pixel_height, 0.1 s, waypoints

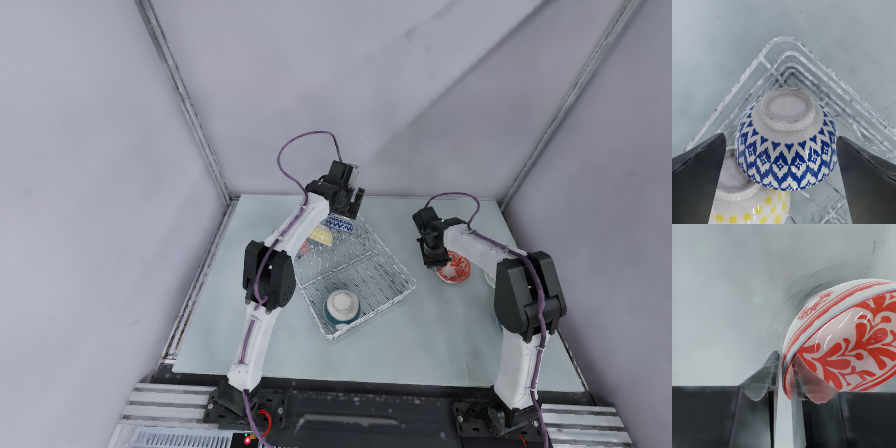R 318 776 477, 28 90 33, 96 -30 0, 6. L 8 668 636, 18 71 68, 94 8 -34, 81. Camera 830, -1 76 65, 100 1 0

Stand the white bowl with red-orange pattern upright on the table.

R440271047494502496494 L340208169501499499501
